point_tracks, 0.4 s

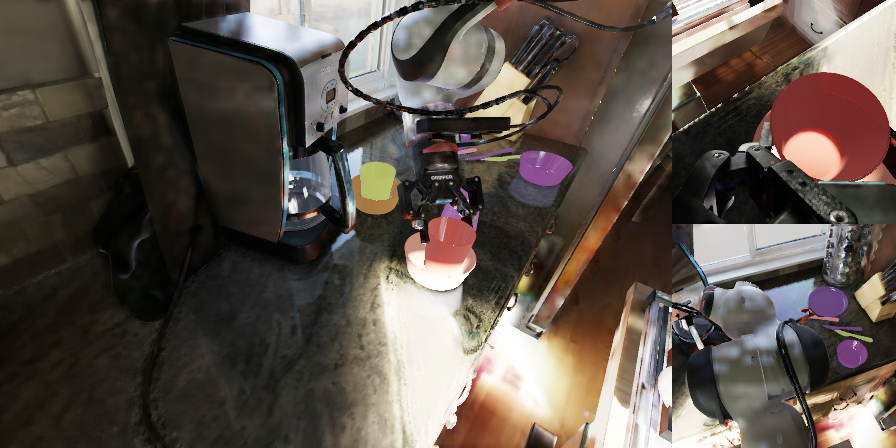R 184 24 570, 11 98 -14, -98 8 -19, 74. Camera 442, 2 -79 -61
0: (436.3, 168.9, 0.587)
1: (473.1, 236.0, 0.579)
2: (421.0, 241.2, 0.561)

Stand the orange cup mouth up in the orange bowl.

0: (429.5, 172.2, 0.596)
1: (455.4, 239.3, 0.585)
2: (425.6, 242.6, 0.575)
